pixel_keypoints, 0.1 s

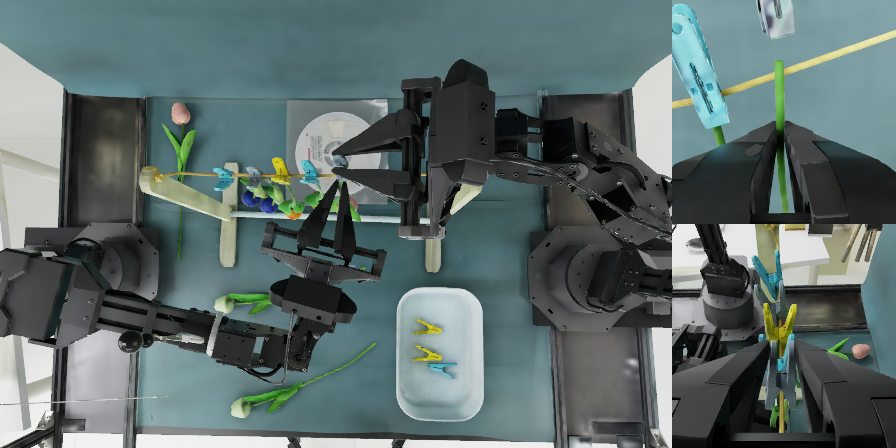R 11 -64 481, -93 0 36, 4 -100 8, 13. L 4 -42 585, 25 -97 4, 97 25 0, 1. Camera 975, -3 -10 -99

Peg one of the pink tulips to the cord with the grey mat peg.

R628400503508430503509389502 L480588505510452505498446505
